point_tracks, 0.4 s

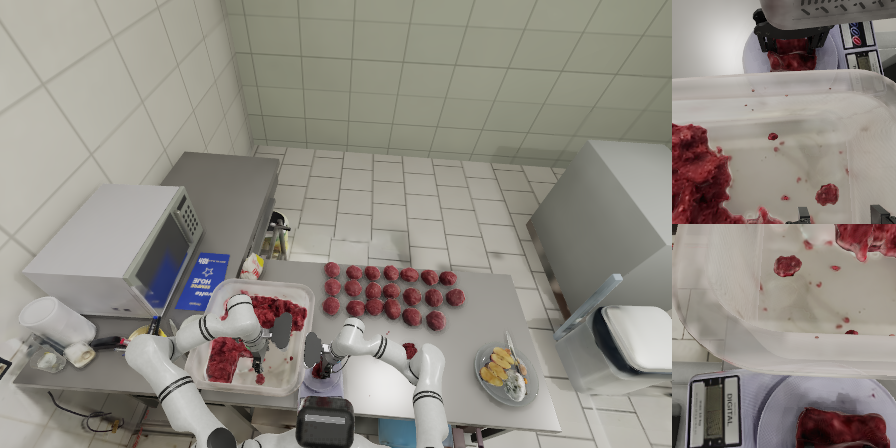R -45 495 1081, -27 62 74, 5 -76 65, 40. L -228 423 986, -2 65 76, -13 75 -65, 56. Camera 1200, 2 -65 -76
0: (332.0, 356.9, 0.992)
1: (322.1, 376.9, 1.061)
2: (323.6, 358.4, 1.101)
10: (256.9, 344.8, 0.896)
11: (260.0, 371.3, 0.962)
12: (266.7, 346.4, 1.011)

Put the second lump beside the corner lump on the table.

0: (332.7, 356.2, 0.987)
1: (322.8, 375.3, 1.058)
2: (324.1, 358.7, 1.093)
10: (256.9, 344.8, 0.896)
11: (259.8, 371.6, 0.961)
12: (266.7, 346.1, 1.012)
